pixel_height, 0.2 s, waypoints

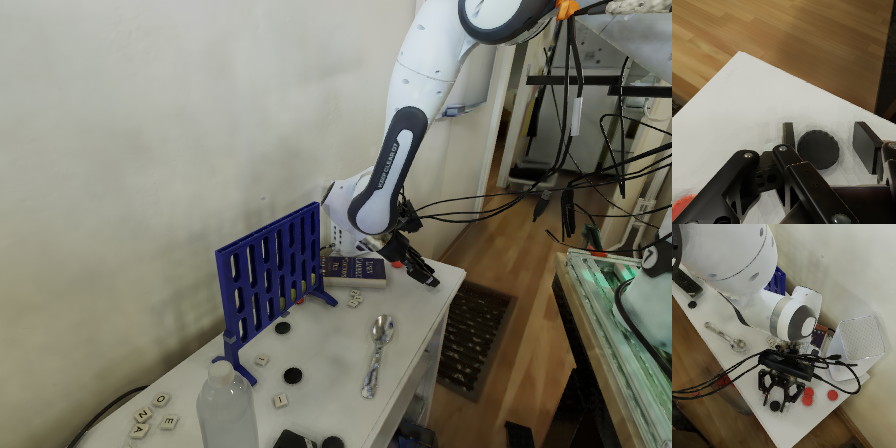R 251 482 741, 78 63 -2, -1 -2 -100, 49. Camera 503, 1 42 91, 100 -1 0

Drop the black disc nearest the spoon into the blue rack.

R431279012502500501500
